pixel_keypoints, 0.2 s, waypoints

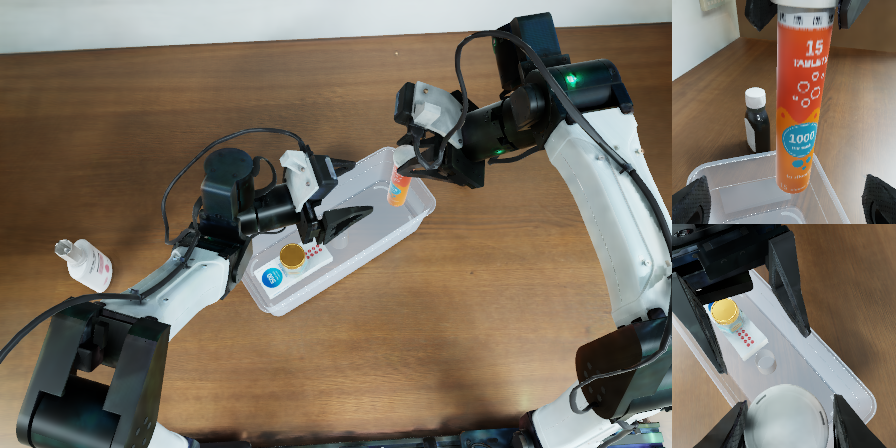R 93 -85 709, -70 18 69, 11 -93 35, 36. L 28 -48 770, 94 -23 26, 32 88 -35, 69. Camera 893, 0 -36 -93

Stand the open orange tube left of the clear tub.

R656360500572411509573391491 L438467491534490481516400483
